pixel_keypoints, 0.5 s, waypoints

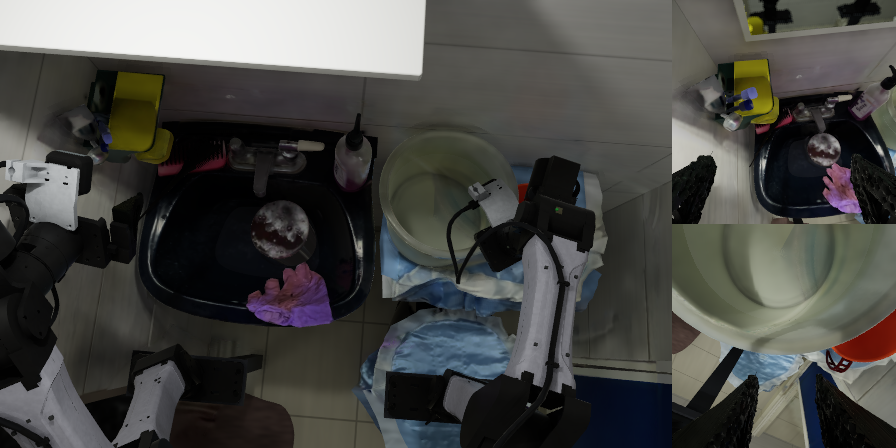R 267 34 912, -4 13 99, 88 -46 9, 41. L -289 -36 670, 17 -59 79, 98 22 -5, 94. Camera 1139, 0 -21 -98

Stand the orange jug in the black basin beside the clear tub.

R728509542687560526723547524 L208549500
